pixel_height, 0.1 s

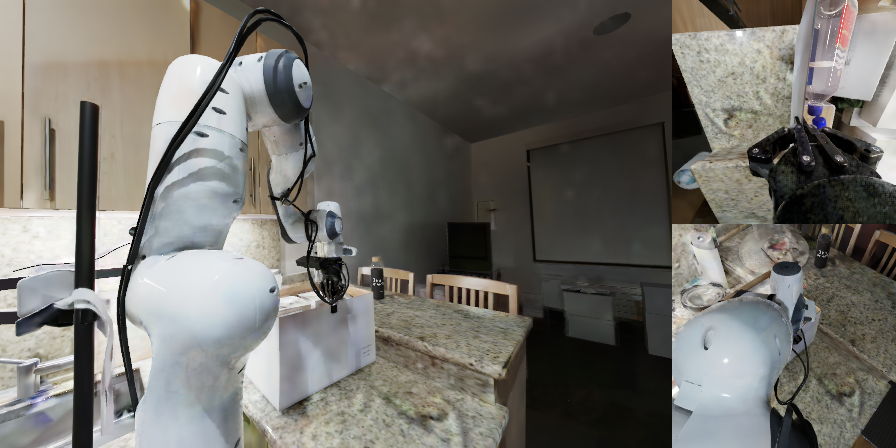R -20 255 795, 1 100 -2, -64 2 77, 4. Camera 502, 0 -3 100, 100 4 0

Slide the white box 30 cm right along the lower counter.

R336304262502500499496
